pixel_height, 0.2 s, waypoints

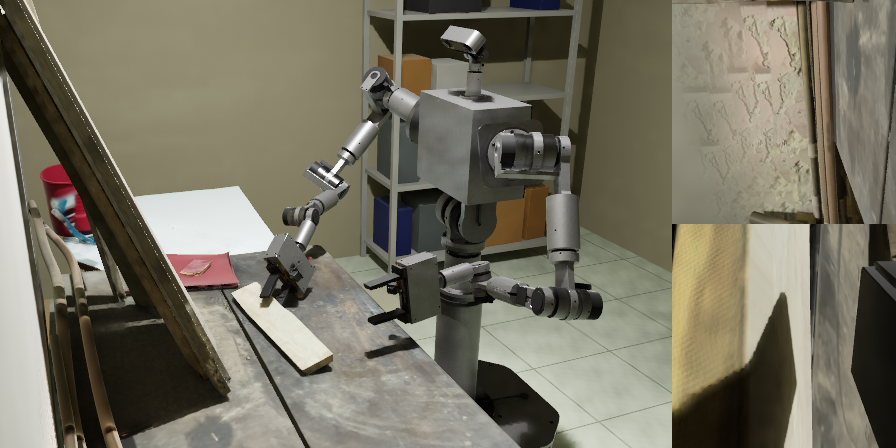R -159 797 1633, -32 44 -84, -47 -84 -26, 41. L 83 715 1450, -87 8 -49, 11 99 -5, 72. Camera 834, 0 34 94, 100 0 0

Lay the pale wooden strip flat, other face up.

R280299036500500498499 L374303117500499500500
